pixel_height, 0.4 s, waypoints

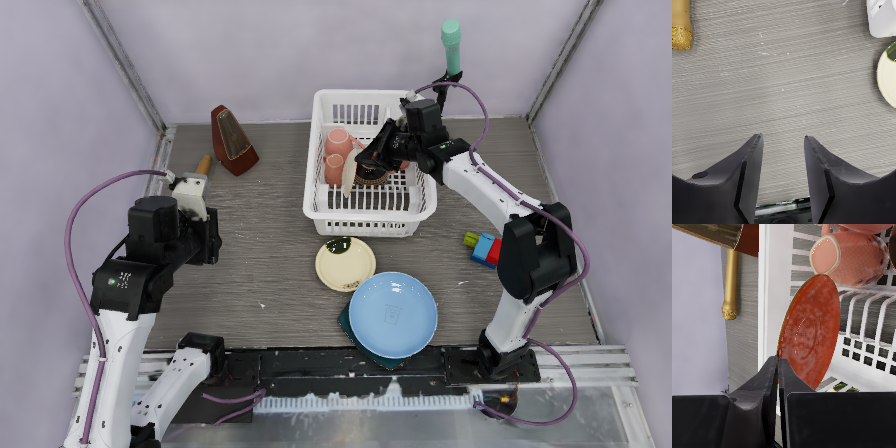R 42 738 604, -64 52 56, 65 76 4, 3. L -260 691 370, 12 64 76, 99 0 -15, 33. Camera 958, -2 87 50, 100 2 0

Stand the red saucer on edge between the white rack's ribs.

R360158210500499494497 L209239266500500500499
